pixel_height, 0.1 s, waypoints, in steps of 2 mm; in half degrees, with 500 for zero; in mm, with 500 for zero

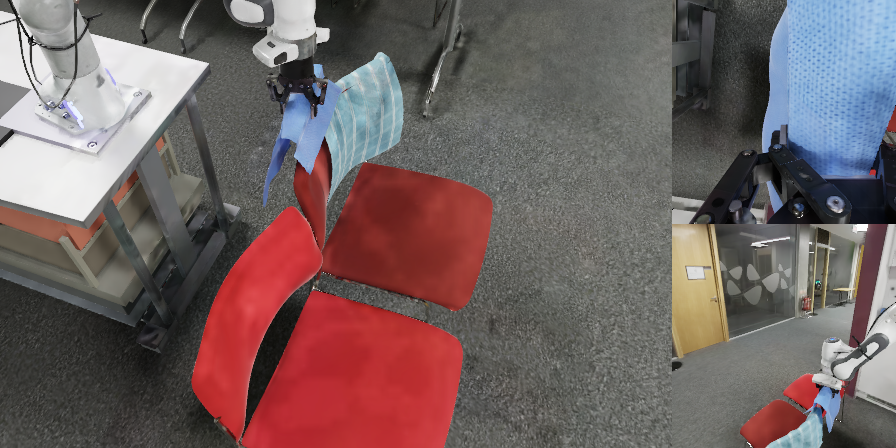R -83 854 961, 0 100 -6, 99 -1 -11, 61. Camera 1705, 0 80 60, 100 0 0

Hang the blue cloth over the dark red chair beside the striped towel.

R306123412501498498463
